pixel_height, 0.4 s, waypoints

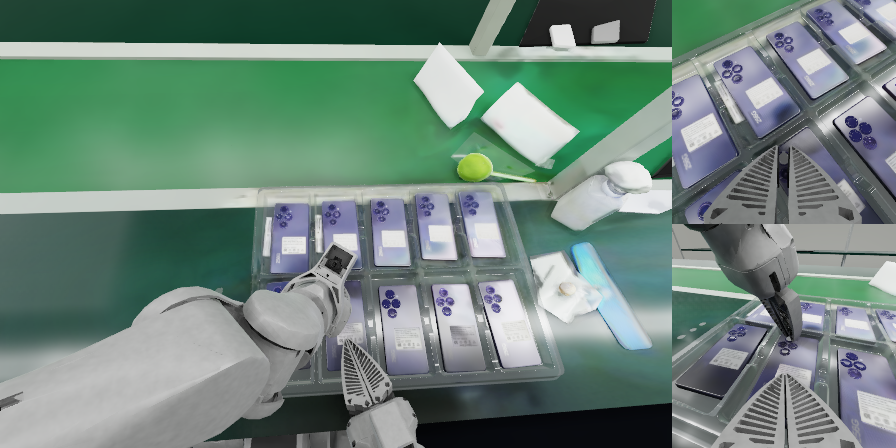R 51 584 19, -30 52 80, 94 0 35, 0. L 24 582 128, 21 91 35, 86 0 -51, 12. Camera 611, 4 91 42, 100 -5 0

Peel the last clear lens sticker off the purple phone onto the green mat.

R350348025499500499500 L335286044500500500496
